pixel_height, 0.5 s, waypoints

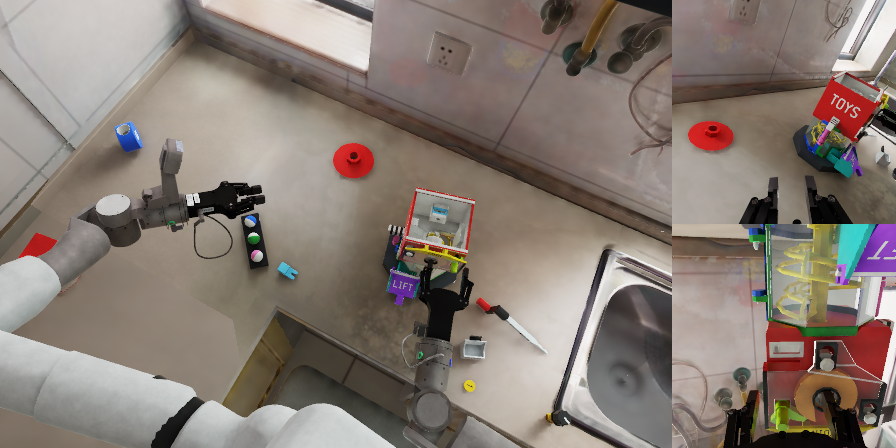R 216 840 274, 23 -2 97, -97 -1 23, 60. L -159 816 428, 94 17 28, 32 -35 -88, 24. Camera 1024, 0 91 41, 100 0 0

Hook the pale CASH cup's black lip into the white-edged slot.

R455291185501476500499 L297225181508514517522
